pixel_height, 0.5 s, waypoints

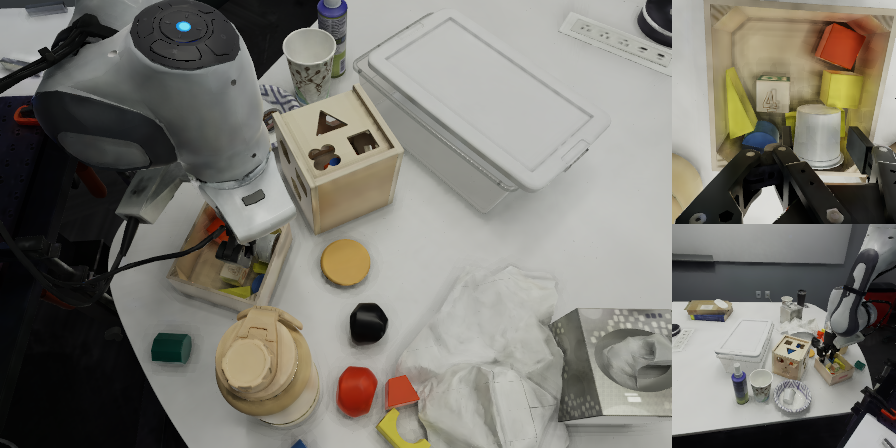R -112 547 259, -2 100 1, 25 0 97, 50. Camera 612, 0 89 46, 100 0 0

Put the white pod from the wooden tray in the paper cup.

R261247047499500499501
